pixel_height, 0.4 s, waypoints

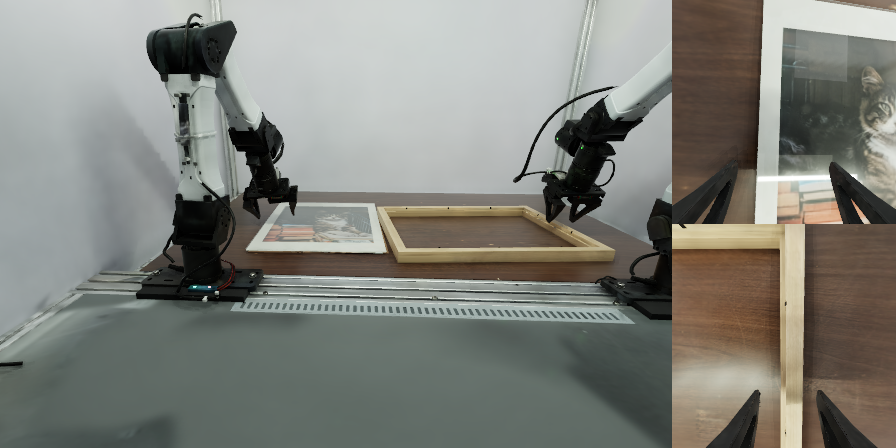R 551 256 833, -1 94 33, 100 0 2, 55. L -162 270 922, 10 89 45, 99 -11 -2, 92. Camera 303, 0 31 95, 100 0 0

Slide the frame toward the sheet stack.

R560227020500500498501 L276213033500500500501
